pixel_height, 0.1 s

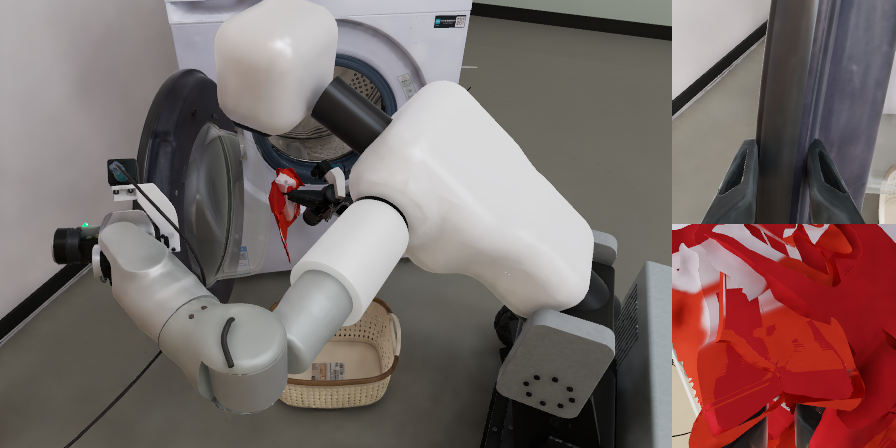R -99 595 800, -90 -39 -20, -44 83 36, 10. L -264 415 511, -26 32 91, 97 9 25, 18. Camera 1028, 0 65 76, 100 0 0

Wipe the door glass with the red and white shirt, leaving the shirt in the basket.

R286189436503502501490 L140214613500500500495
